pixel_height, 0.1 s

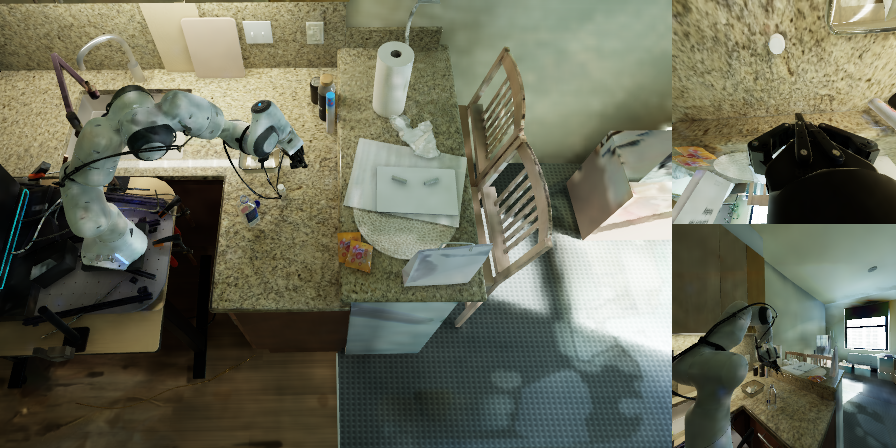R -108 1481 997, 34 94 -2, 7 0 100, 0. Camera 1641, 1 89 45, 100 -1 0

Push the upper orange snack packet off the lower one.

R308173167499498495499
